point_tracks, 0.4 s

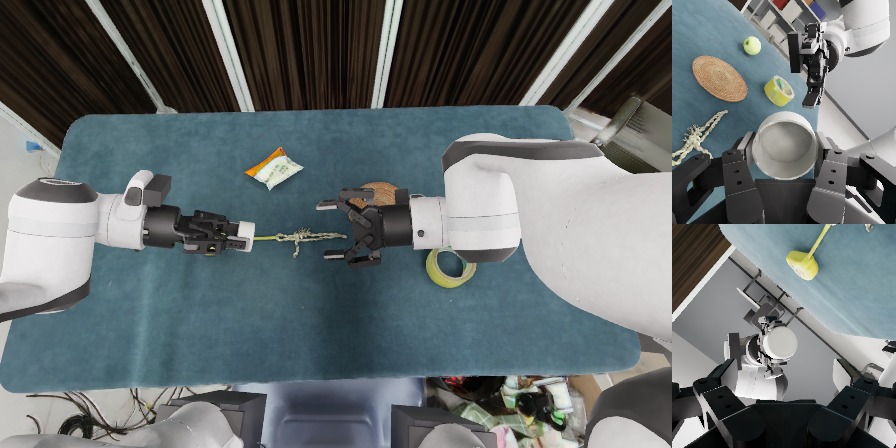R -21 13 651, -98 8 18, 14 94 32, 85. L -175 22 658, 94 14 30, 23 39 -89, 51. Camera 818, 0 -37 -93
0: (390.8, 226.1, 0.629)
1: (319.9, 203.7, 0.635)
2: (328.3, 257.4, 0.668)
10: (169.7, 227.0, 0.622)
11: (240.2, 244.6, 0.626)
12: (240.7, 228.3, 0.689)

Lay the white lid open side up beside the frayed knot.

0: (400.7, 201.7, 0.626)
1: (332.1, 196.4, 0.676)
2: (352.9, 247.0, 0.687)
10: (184.9, 236.8, 0.587)
11: (250.3, 257.1, 0.657)
12: (244.7, 248.3, 0.679)
